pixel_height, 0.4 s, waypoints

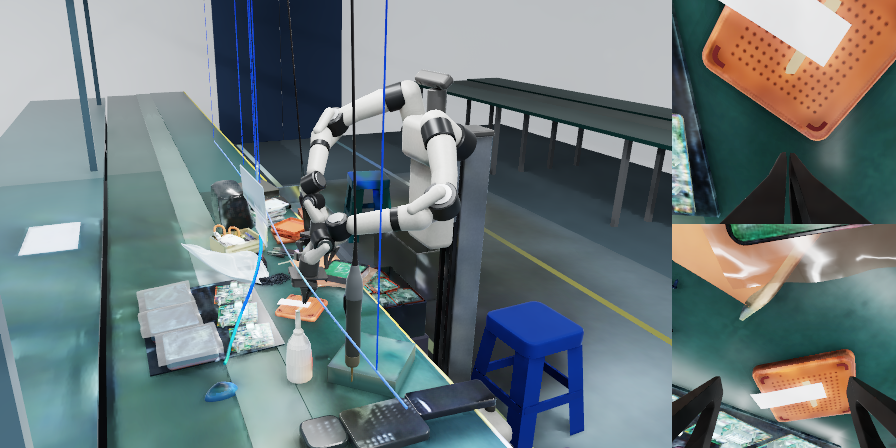R -64 752 1705, -10 98 -15, 84 0 -55, 80. L -90 780 1509, -14 99 10, 96 11 25, 2. Camera 848, 0 34 94, 100 0 0

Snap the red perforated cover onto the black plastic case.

R312283047496472502501 L291309043501487492501
